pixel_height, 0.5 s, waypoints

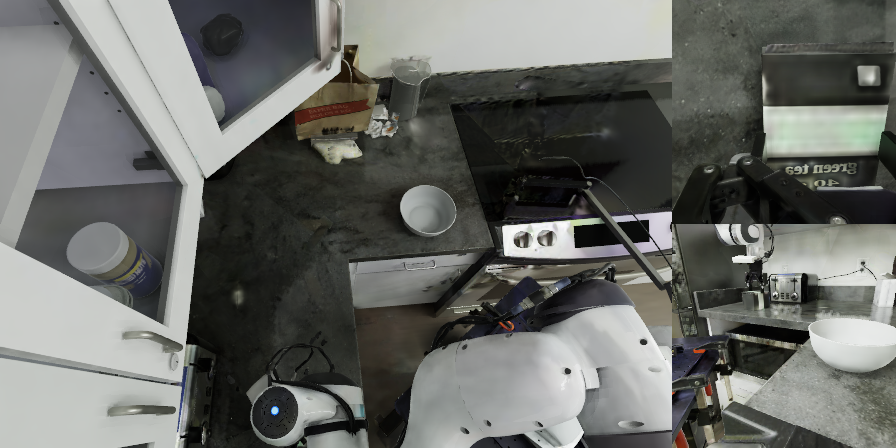R -88 942 -26, 0 100 -7, -6 -7 -100, 85. Camera 1031, 0 89 46, 100 0 0

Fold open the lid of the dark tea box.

R295422096480500502490
